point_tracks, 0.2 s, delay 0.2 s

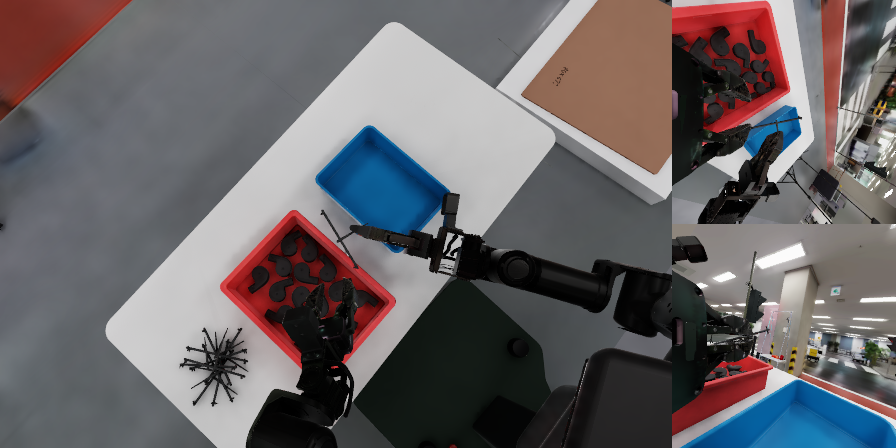R 42 12 931, -97 -24 6, 5 5 100, 3. L -5 128 895, 6 -59 80, 92 -28 -28, 46. Camera 1098, -2 -23 -97
0: (408.6, 242.6, 0.923)
1: (355.1, 229.1, 0.919)
2: (355.2, 229.5, 0.942)
10: (329.4, 329.4, 0.799)
11: (348.1, 280.6, 0.886)
12: (319.6, 288.0, 0.904)

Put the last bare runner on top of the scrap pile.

0: (407.0, 243.6, 0.924)
1: (353.8, 229.5, 0.920)
2: (353.8, 229.8, 0.940)
10: (344.0, 320.6, 0.815)
11: (355.4, 266.8, 0.890)
12: (329.9, 278.1, 0.914)
